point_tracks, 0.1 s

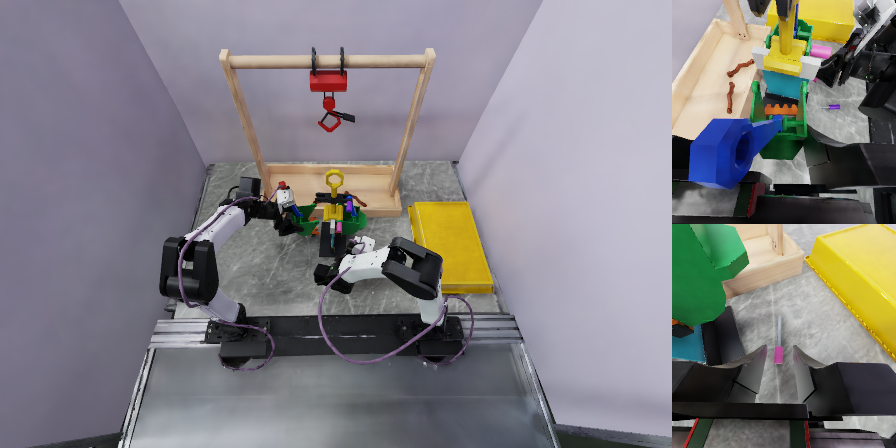R 98 108 995, 43 -56 71, 89 38 -25, 42. L -124 -16 946, 91 7 41, 17 84 -52, 70. Camera 968, 0 -53 -85
0: (350.2, 277.8, 0.910)
1: (355.5, 250.9, 1.003)
2: (371.7, 257.9, 0.988)
10: (263.3, 216.6, 0.897)
11: (300.8, 230.6, 0.923)
12: (298.0, 208.6, 0.969)

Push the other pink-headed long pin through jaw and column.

0: (350.0, 277.9, 0.912)
1: (355.2, 250.9, 1.005)
2: (371.4, 258.0, 0.990)
10: (263.3, 216.6, 0.897)
11: (300.2, 225.3, 0.934)
12: (298.7, 213.5, 0.959)
